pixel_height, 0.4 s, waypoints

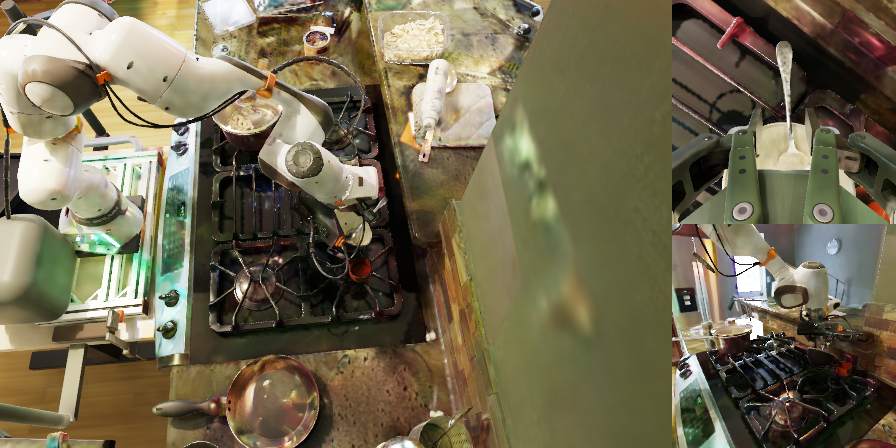R 55 1003 541, 36 91 20, 65 -9 -76, 38. Camera 1110, -1 89 45, 100 1 0

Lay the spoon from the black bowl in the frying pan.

R373214072501499499501
